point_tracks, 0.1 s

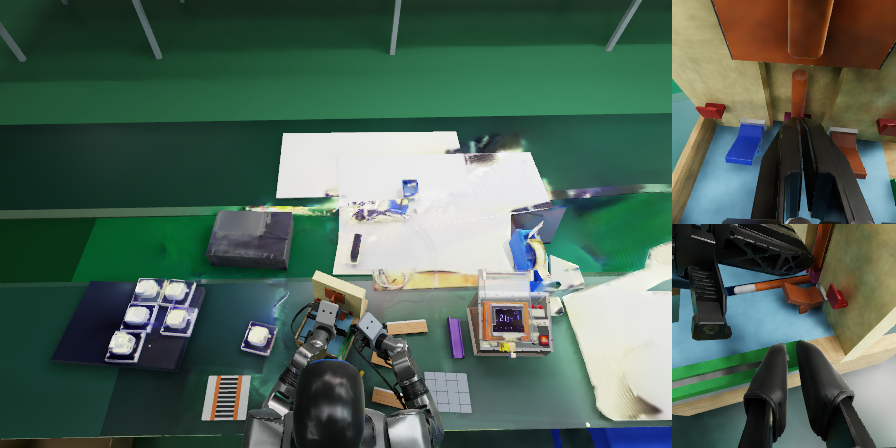R 50 302 1130, -69 -16 71, 61 -66 44, 8. L -5 251 1153, 28 -44 85, 95 25 -18, 2. Camera 1178, -1 -57 -82
0: (385.6, 344.3, 1.045)
1: (350.5, 332.4, 1.124)
2: (356.2, 324.8, 1.136)
10: (321.7, 336.9, 1.050)
11: (337.9, 310.1, 1.151)
12: (330.8, 308.0, 1.155)

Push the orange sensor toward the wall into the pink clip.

0: (387.1, 348.2, 1.054)
1: (353.2, 338.1, 1.137)
2: (359.1, 330.8, 1.150)
10: (321.2, 337.2, 1.046)
11: (337.7, 309.3, 1.144)
12: (330.7, 307.1, 1.148)
